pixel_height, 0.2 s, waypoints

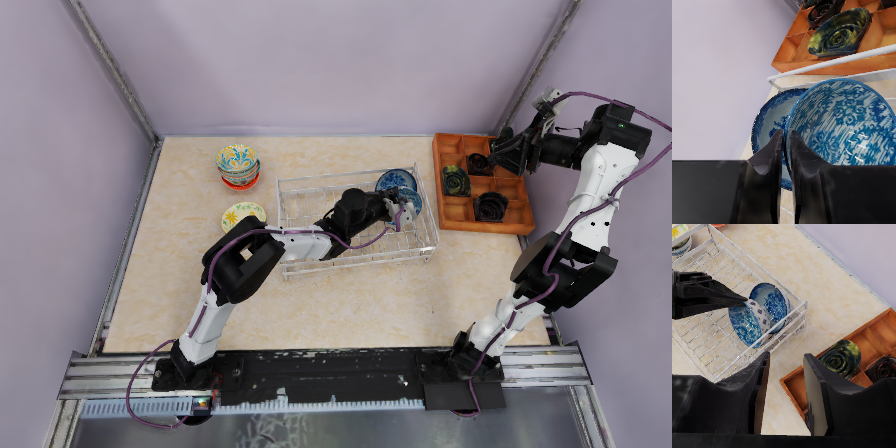R 357 587 530, -76 32 57, 61 2 79, 30. L 169 762 550, 80 5 60, 41 69 -60, 4. Camera 924, 2 86 51, 100 -2 0

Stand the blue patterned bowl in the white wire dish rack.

R497152337500500500501 L395192160499500501522
